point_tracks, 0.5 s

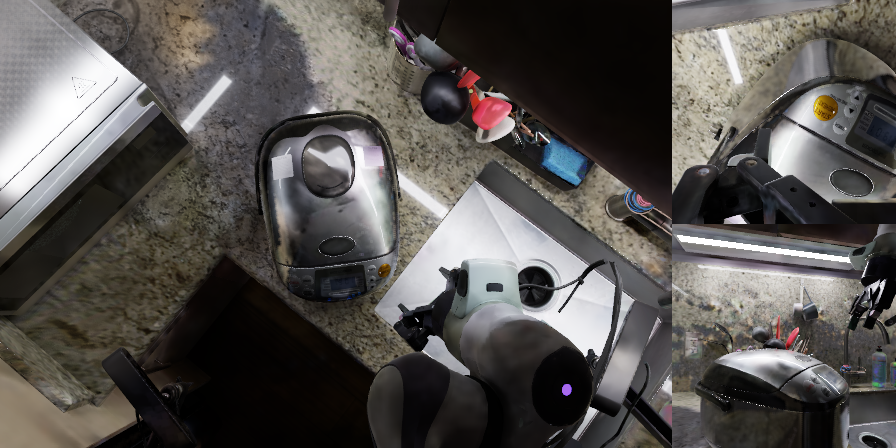R 130 99 856, -23 -14 96, -75 66 -8, 74. Camera 1128, 0 -15 -99
0: (459.1, 315.1, 0.740)
1: (446.9, 270.1, 0.859)
2: (400.3, 312.3, 0.852)

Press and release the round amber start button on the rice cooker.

0: (460.8, 322.8, 0.737)
1: (450.9, 276.5, 0.858)
2: (399.2, 322.8, 0.848)
